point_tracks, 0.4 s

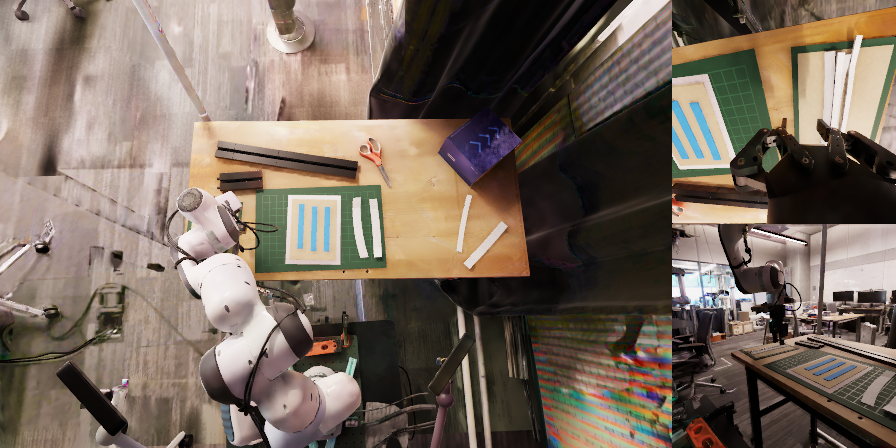R -348 22 1284, 2 24 97, -99 -13 5, 51. Camera 1308, 0 -24 -97
0: (221.3, 221.8, 1.167)
1: (242.7, 231.9, 1.282)
2: (222.1, 229.2, 1.286)

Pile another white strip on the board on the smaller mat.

0: (243.4, 225.4, 1.160)
1: (262.3, 235.6, 1.275)
2: (241.5, 232.2, 1.278)
